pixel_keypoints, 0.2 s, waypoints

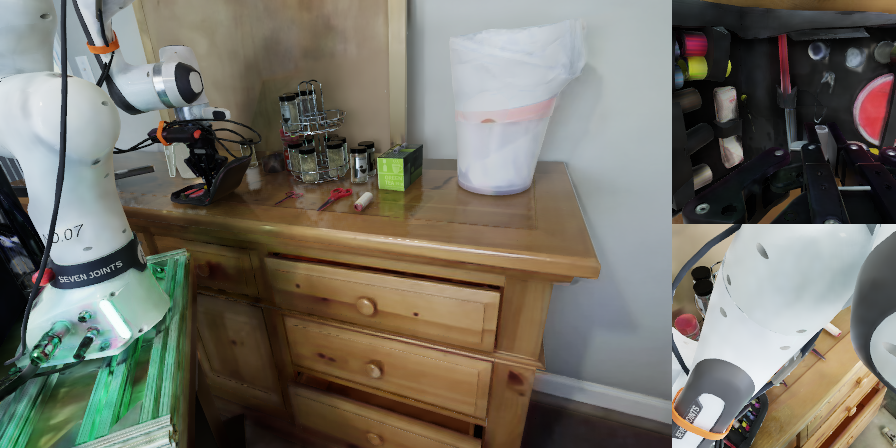R -338 -102 993, 11 90 43, -92 -8 39, 11. Camera 335, -10 -89 -44

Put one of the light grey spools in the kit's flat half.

R366383508384447506372446512
